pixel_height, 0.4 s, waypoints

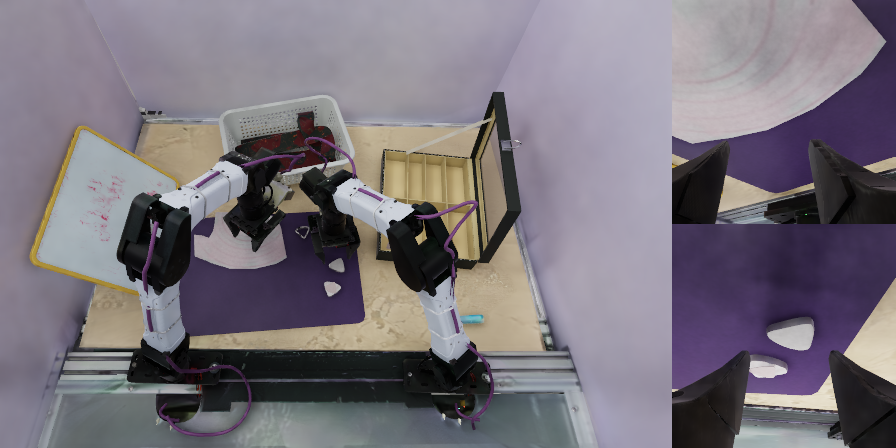R 38 948 439, 1 100 -1, 97 0 23, 60. L -182 915 464, -1 100 -1, 81 0 -58, 59. Camera 990, 4 87 49, 100 -4 0

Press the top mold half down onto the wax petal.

R336256041500501499501 L247239074499499500501
